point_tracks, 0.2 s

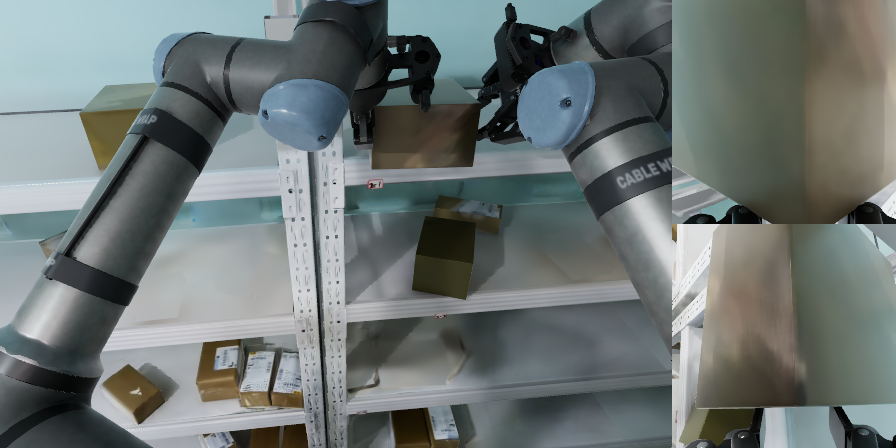R 224 -164 694, -43 26 87, -2 -96 27, 48. L 46 -154 693, 11 26 96, 3 96 -27, 47. Camera 696, -2 -83 -55
0: (538.4, 80.6, 0.590)
1: (478.5, 140.7, 0.685)
2: (473.7, 102.7, 0.703)
10: (360.0, 85.2, 0.578)
11: (365.6, 147.0, 0.685)
12: (363.7, 109.1, 0.702)

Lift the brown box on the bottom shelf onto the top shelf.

0: (534.5, 76.9, 0.614)
1: (476.1, 135.8, 0.707)
2: (470.7, 99.3, 0.725)
10: (367.1, 80.8, 0.596)
11: (371.1, 141.4, 0.703)
12: (368.6, 104.9, 0.720)
